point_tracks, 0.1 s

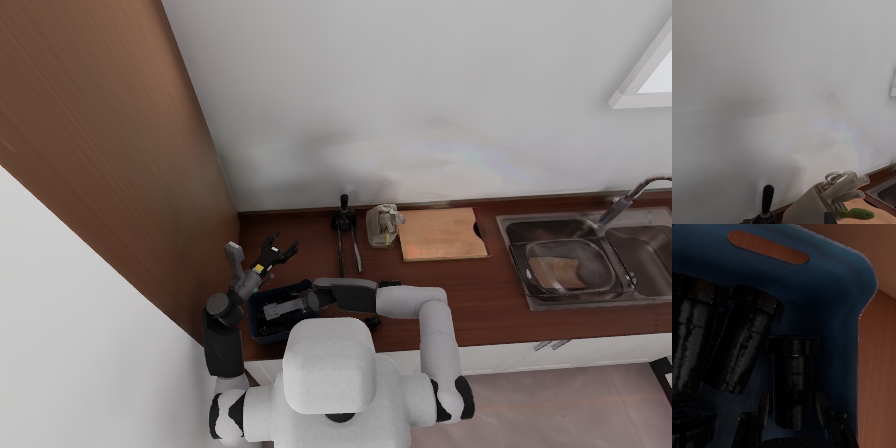R -182 279 1302, -53 21 82, -24 -97 9, 46. L -151 47 1072, 55 -69 48, 82 34 -46, 70. Camera 1281, 0 -57 -82
0: (300.8, 299.9, 1.204)
1: (287.9, 310.3, 1.299)
2: (283.7, 292.3, 1.306)
10: (259.0, 270.0, 1.015)
11: (296.9, 245.5, 1.052)
12: (274.0, 234.5, 1.093)

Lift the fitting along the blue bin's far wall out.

0: (301.1, 301.0, 1.210)
1: (288.3, 311.4, 1.305)
2: (284.1, 293.5, 1.311)
10: (259.0, 270.0, 1.015)
11: (297.0, 245.5, 1.052)
12: (274.0, 234.5, 1.093)
